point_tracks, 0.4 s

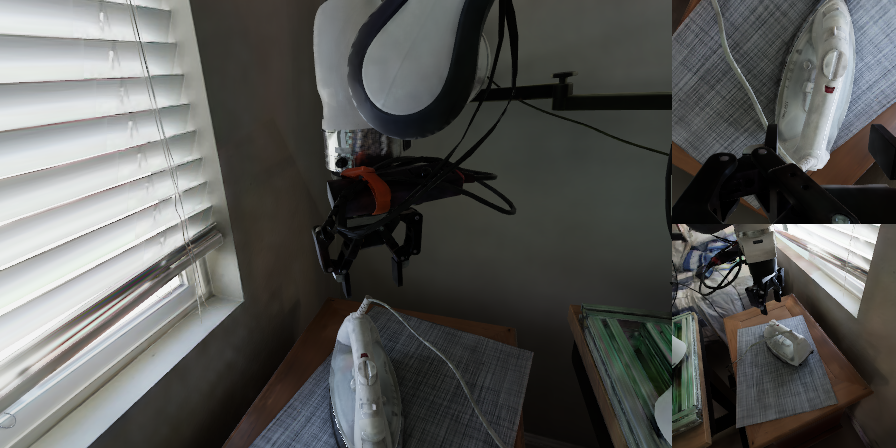R 50 84 511, 10 92 38, -97 18 -18, 68. Camera 509, -6 -92 -37
0: (366.5, 202.9, 0.465)
1: (402.8, 278.9, 0.519)
2: (341.8, 292.5, 0.503)

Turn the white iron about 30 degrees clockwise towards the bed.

0: (359.7, 228.9, 0.480)
1: (392.9, 304.3, 0.527)
2: (334.4, 311.2, 0.522)
